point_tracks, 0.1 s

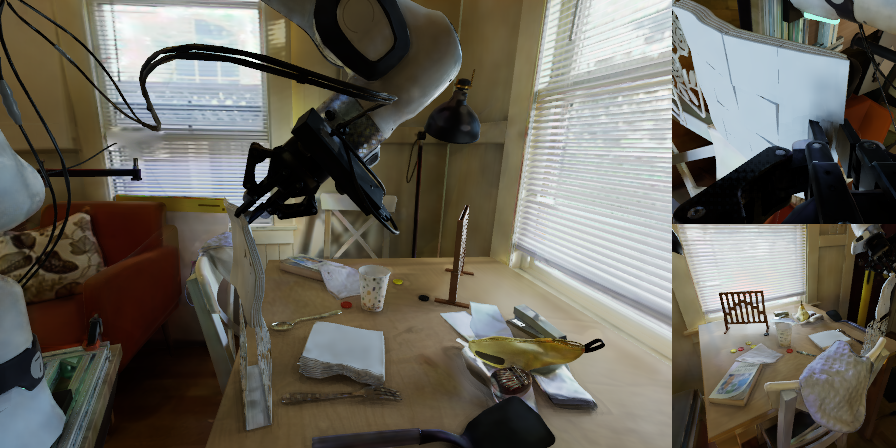R -129 -16 483, -76 59 25, -64 -63 -44, 13. Camera 438, 2 -97 -23
0: (308.8, 160.0, 0.453)
1: (256.0, 220.3, 0.490)
2: (238.9, 205.6, 0.476)

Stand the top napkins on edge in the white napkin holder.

0: (308.1, 180.2, 0.454)
1: (255.3, 235.9, 0.495)
2: (244.7, 227.4, 0.487)
